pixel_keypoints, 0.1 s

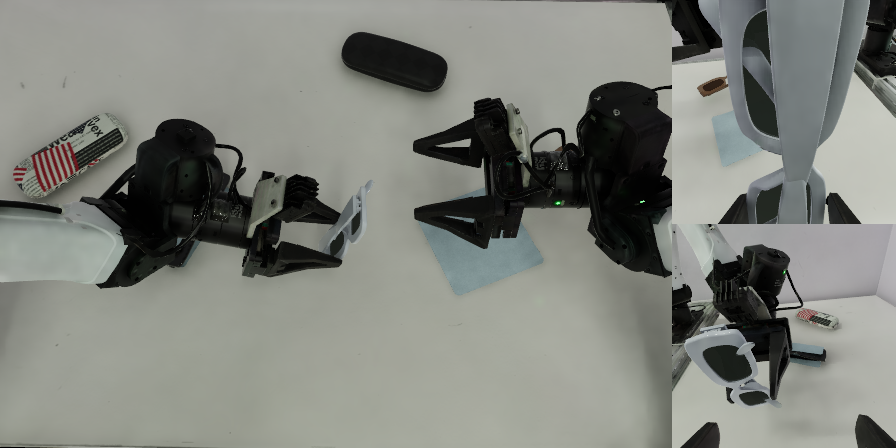R 94 -44 614, -99 0 15, 8 -86 51, 77. L -5 16 660, 96 18 21, -9 92 -39, 46. Camera 712, 0 -45 -89

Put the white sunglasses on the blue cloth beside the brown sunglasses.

R696441498579504478574386469 L383491510491548491495473491
